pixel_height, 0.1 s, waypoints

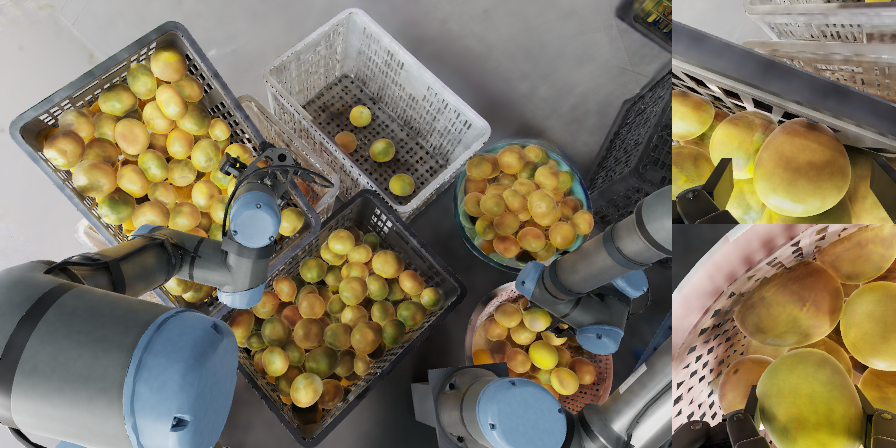R 593 1208 140, -19 97 -15, 52 -3 -85, 59. L -113 918 404, -11 78 61, 82 42 -40, 88. Camera 1332, 6 95 30, 100 -6 0

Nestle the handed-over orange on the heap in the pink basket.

R535319119501499501461 L255172409499501500500
